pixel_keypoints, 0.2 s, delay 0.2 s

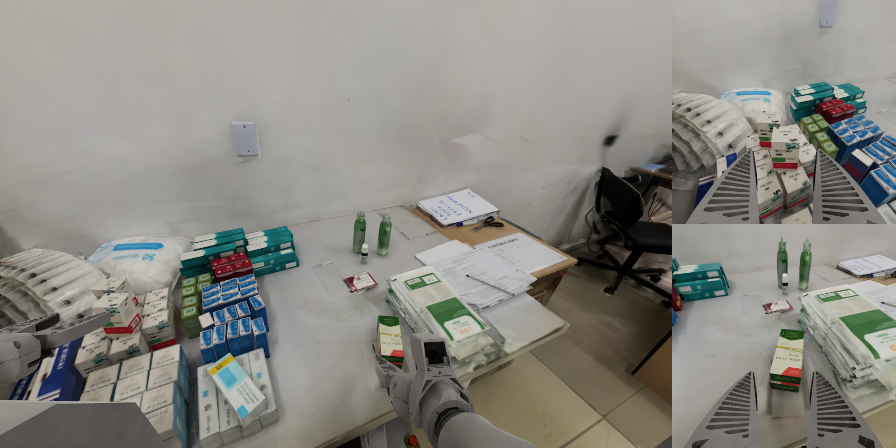R 129 285 574, -8 13 99, 100 -2 8, 76. L -466 172 489, -8 1 100, 100 -2 8, 79. Base. Camera 613, 2 -86 -51

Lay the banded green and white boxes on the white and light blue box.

R577749553534713541579707543 L168686500274640500213644499 B500500500
